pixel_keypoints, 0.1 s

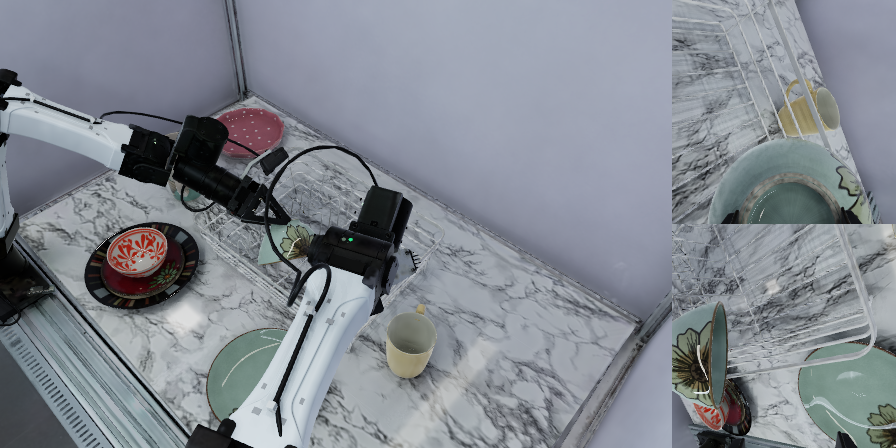R 2 91 771, -17 18 97, 31 94 -12, 42. L -96 -8 918, 86 49 15, 19 -5 -98, 50. Camera 865, 0 -68 -73

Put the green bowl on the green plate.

R495572496469533489480589504 L352416468418450465419458420
